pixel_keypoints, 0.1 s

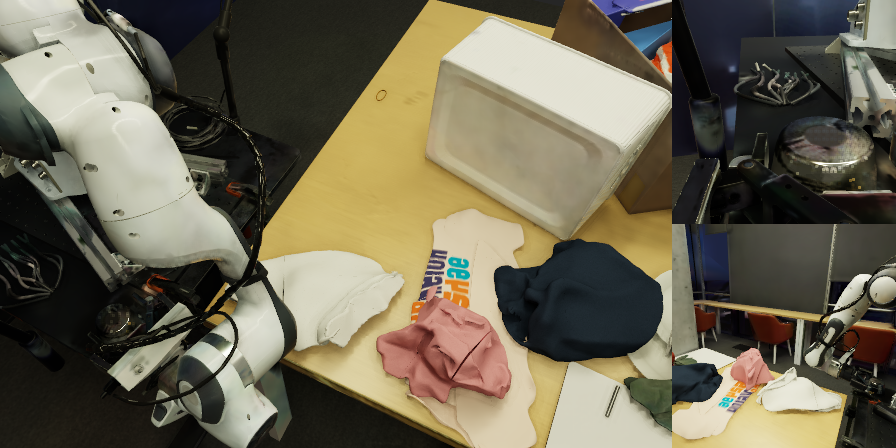R -382 157 848, -81 -41 42, 58 -65 49, 87. Camera 794, 0 -61 -79

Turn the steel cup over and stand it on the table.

R328709511252691495302617500
